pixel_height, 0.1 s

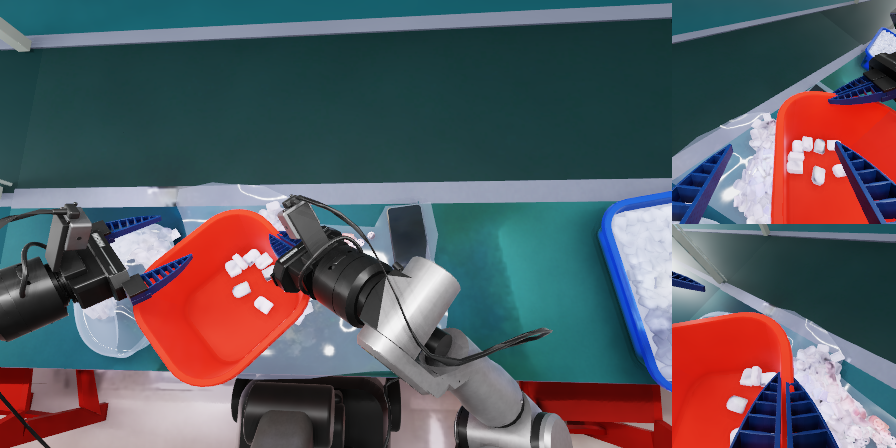R -147 607 100, -68 58 44, 70 36 62, 4. L -312 560 91, 68 56 47, 70 -30 -65, 102. Camera 867, -8 98 20, 100 8 0

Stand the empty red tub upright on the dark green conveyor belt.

R268242266502498499496 L168241307
